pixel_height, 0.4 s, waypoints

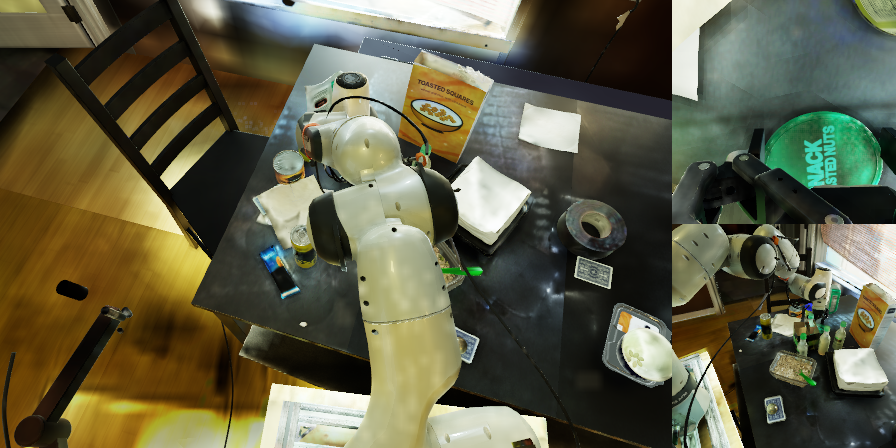R 33 1032 714, 0 100 0, 13 0 99, 84. Camera 1035, 0 89 46, 100 0 0

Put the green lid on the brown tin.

R348169002499500500492
